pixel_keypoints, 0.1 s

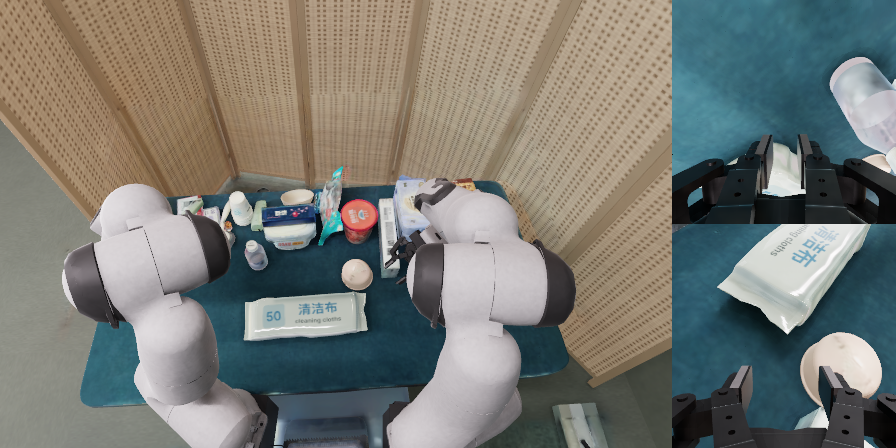R 172 140 1113, -64 62 46, -57 -78 25, 46. L -363 132 1120, 62 47 63, 46 -87 20, 18. Camera 1136, 0 -54 -84

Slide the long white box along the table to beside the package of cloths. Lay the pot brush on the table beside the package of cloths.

R586520496571574507550544503 L338521500377541503367559507
